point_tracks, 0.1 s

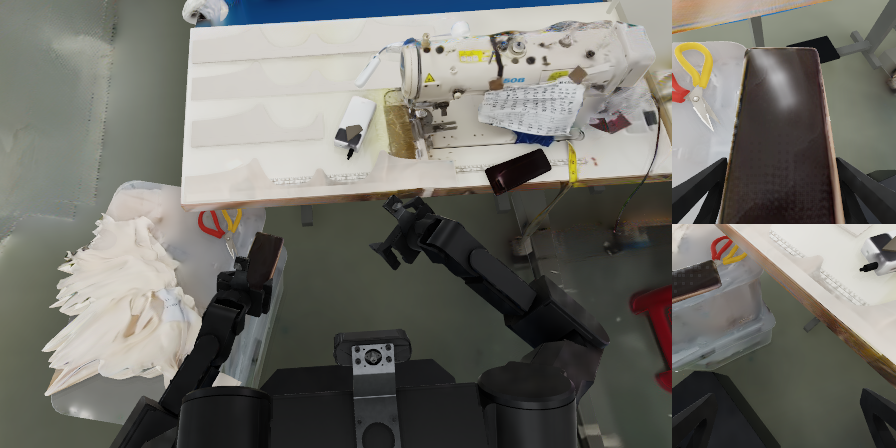R 110 11 1068, -55 -13 83, 60 -75 29, 99. L -187 126 1161, 23 -40 89, 96 24 -14, 75. Camera 1108, -2 -37 -93
0: (427.9, 237.5, 0.969)
1: (371.8, 250.6, 1.051)
2: (403.9, 208.3, 1.085)
10: (233.0, 307.4, 1.054)
11: (273.9, 284.1, 1.154)
12: (234.9, 273.6, 1.167)

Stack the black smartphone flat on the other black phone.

0: (428.0, 237.4, 0.969)
1: (371.7, 250.7, 1.051)
2: (404.2, 208.1, 1.086)
10: (231.7, 298.6, 1.033)
11: (275.2, 278.5, 1.128)
12: (245.3, 263.7, 1.142)
